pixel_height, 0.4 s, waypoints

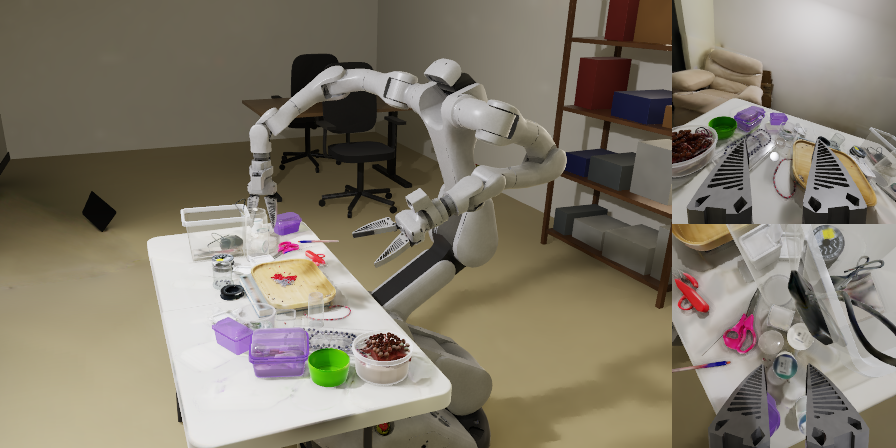R -270 787 2156, -1 100 -8, -100 0 9, 72. L 82 637 1555, -88 37 -30, -42 -29 86, 119. Camera 856, 0 34 94, 100 0 0

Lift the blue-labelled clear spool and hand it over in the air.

R263231042499500500501 L367249219500500500499
